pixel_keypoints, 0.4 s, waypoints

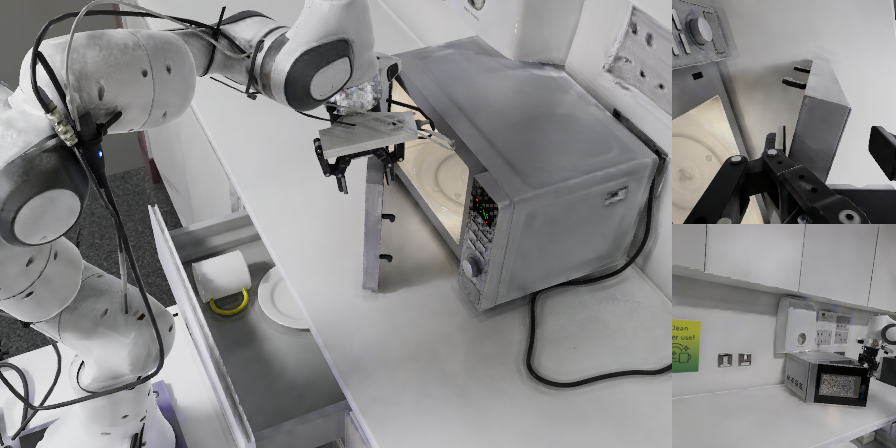R 48 -64 1310, 15 71 69, -98 20 0, 65. Camera 1080, 0 -72 -69

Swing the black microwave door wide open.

R470335513508425508452430514
